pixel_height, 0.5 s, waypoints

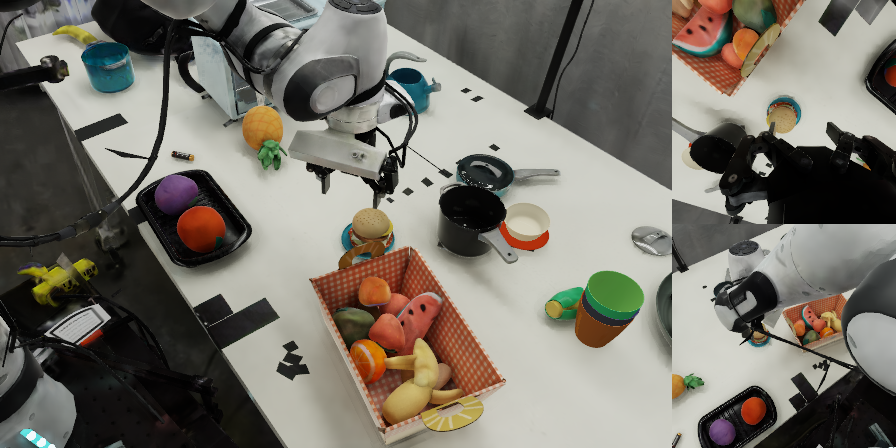R 23 652 700, 0 100 3, -92 -1 38, 87. Camera 770, 0 71 70, 100 0 0

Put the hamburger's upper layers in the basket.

R373201103497496499500
